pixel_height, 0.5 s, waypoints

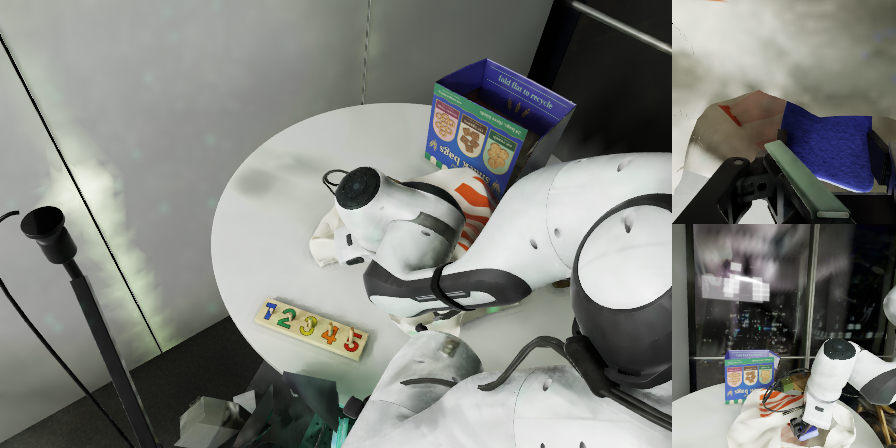R 157 799 573, 36 90 22, 75 -14 -64, 57. Camera 868, 1 75 66, 100 -2 0

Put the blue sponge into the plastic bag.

R414275053509503489462
